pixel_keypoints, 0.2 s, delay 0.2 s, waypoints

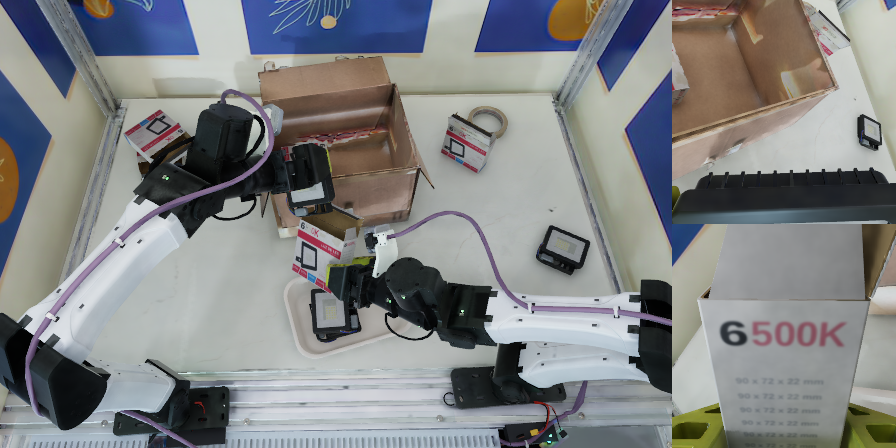R 4 76 843, -74 -30 60, 66 -14 74, 37. L -55 -92 790, 62 -20 76, 77 -8 -64, 90. Camera 942, -1 -51 -86

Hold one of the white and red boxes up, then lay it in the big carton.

R548598475483561480501551470 L408429477488397470449406465
